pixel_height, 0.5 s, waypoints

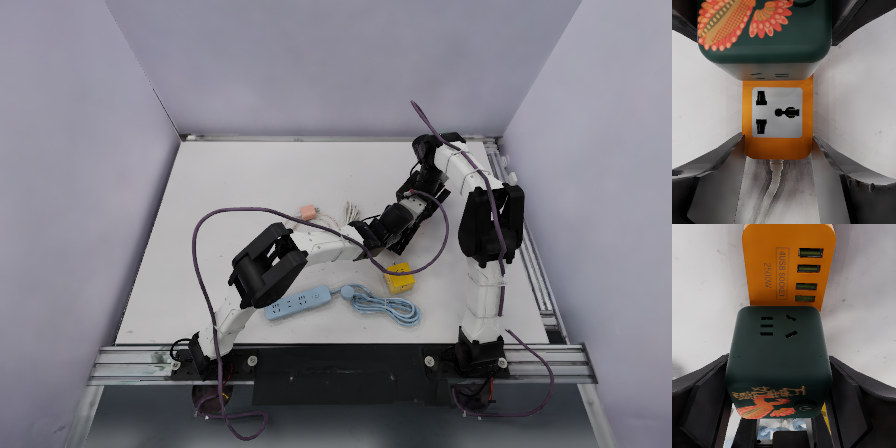R 222 787 513, 0 100 0, 76 0 -65, 58. L 176 818 454, 50 63 59, 76 0 -65, 49. Camera 853, 0 86 52, 100 0 0

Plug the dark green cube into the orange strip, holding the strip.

R412214063496500499516 L394238028498499502520
